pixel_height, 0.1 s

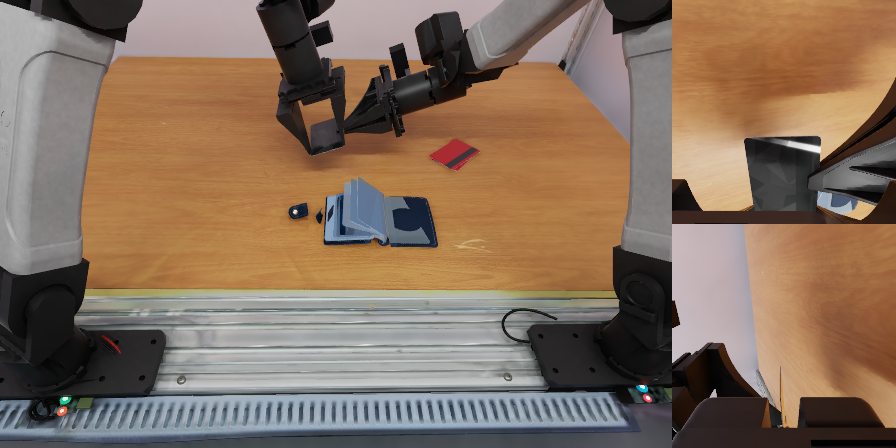R 20 344 548, -93 36 1, 36 93 -4, 0. L -11 345 513, 33 94 -2, 94 -33 0, 52. Camera 425, 2 71 70, 100 -2 0

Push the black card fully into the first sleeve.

R344129081500500500499 L324142080500500500514
